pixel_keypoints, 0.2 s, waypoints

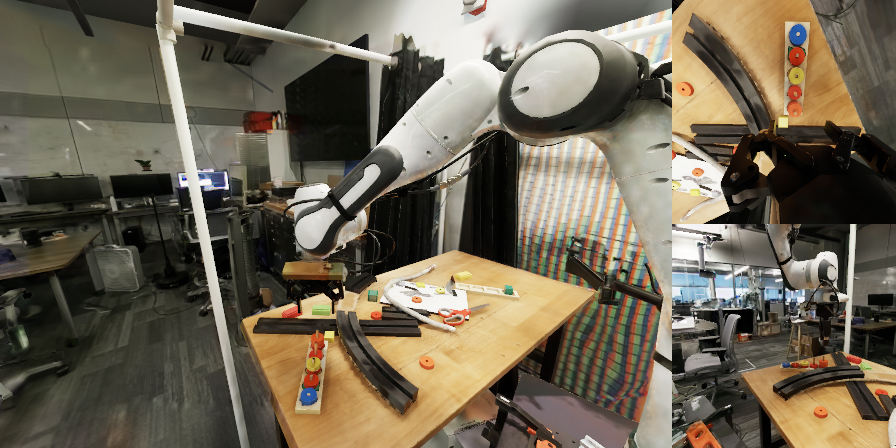R -53 241 696, 3 97 24, -100 1 5, 83. Camera 524, -3 -97 -24

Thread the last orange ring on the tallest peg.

done
